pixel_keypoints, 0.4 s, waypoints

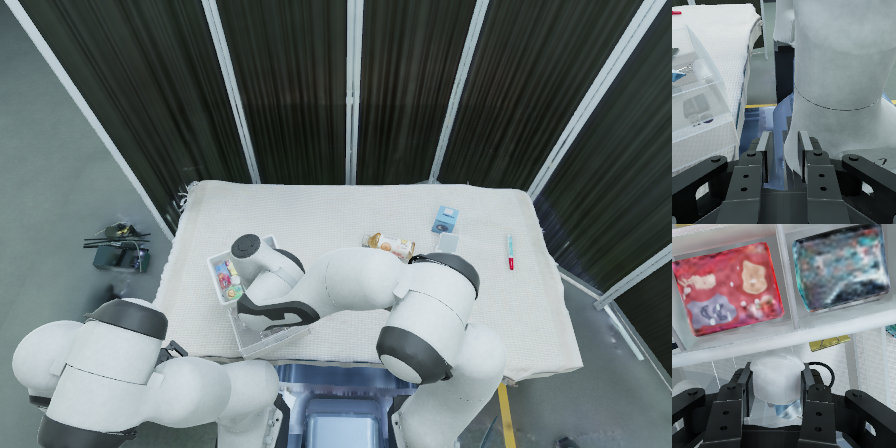R -192 234 1130, 3 57 82, 97 -20 10, 29. L -378 391 1017, 89 32 31, -10 82 -56, 20. Camera 1243, -2 -56 -83

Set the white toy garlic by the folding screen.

R436569421439600429445598427 L311706500356732500360708500
